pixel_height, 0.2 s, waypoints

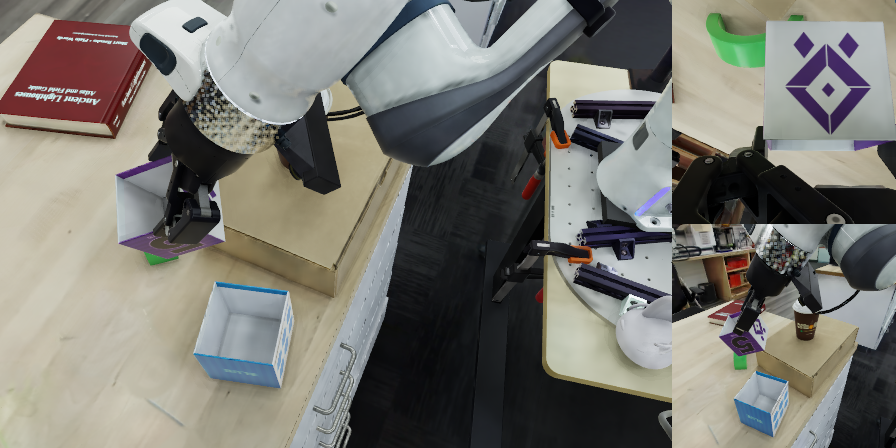R -181 435 314, -58 81 8, 18 22 -96, 80. Camera 647, 0 84 54, 100 0 0

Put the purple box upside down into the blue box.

R176217210494508512490
